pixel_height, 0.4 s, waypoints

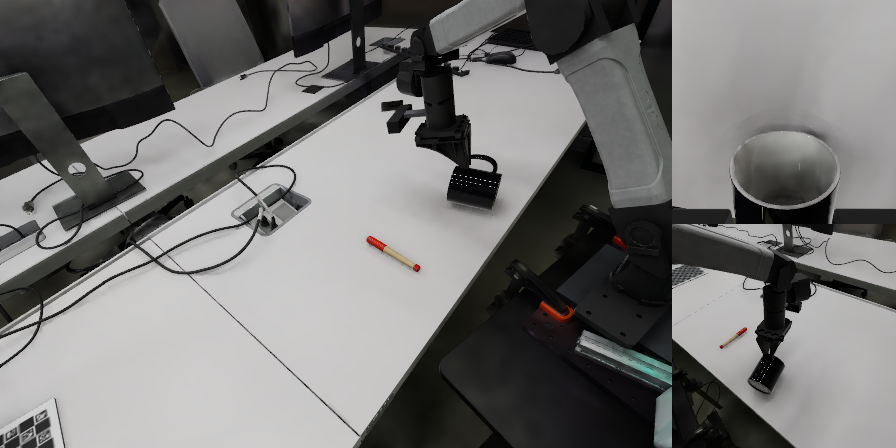R 220 422 616, 14 98 -10, 45 3 89, 12. Camera 527, -9 67 74, 99 14 0

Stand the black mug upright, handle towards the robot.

R465122160535521551488
